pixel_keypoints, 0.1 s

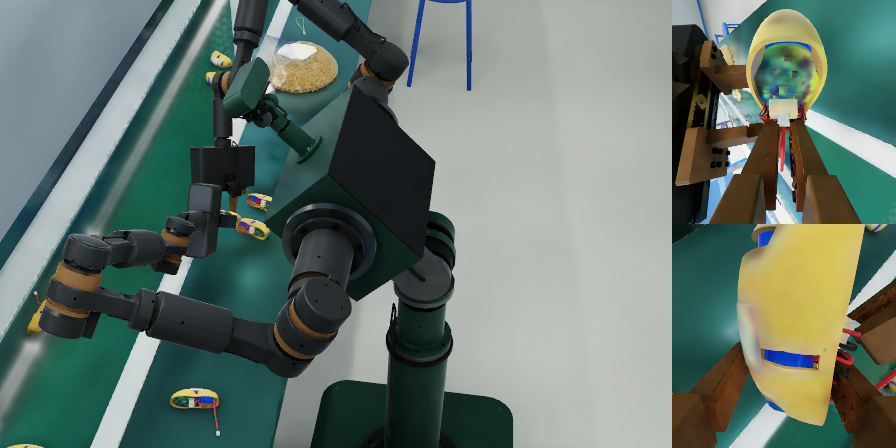R -240 -19 1946, 0 99 14, -75 9 -65, 36. L -252 -14 1903, 10 -6 99, -11 99 7, 5. Base. Camera 1331, 0 -79 -61

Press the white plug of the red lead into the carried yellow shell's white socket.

R387404499397485497378488499 L367496500381505500382477499
